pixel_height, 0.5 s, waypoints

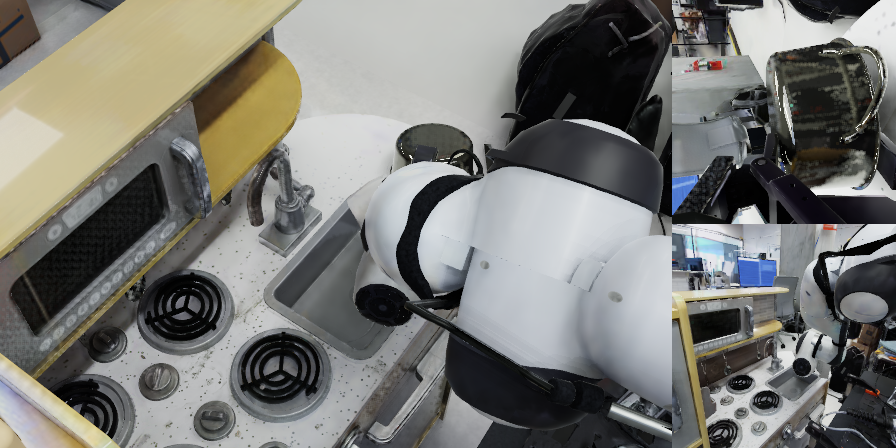R 131 936 819, 23 36 90, -10 93 -35, 67. Camera 997, 0 79 61, 100 0 0

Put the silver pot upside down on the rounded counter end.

R430179041501500499461
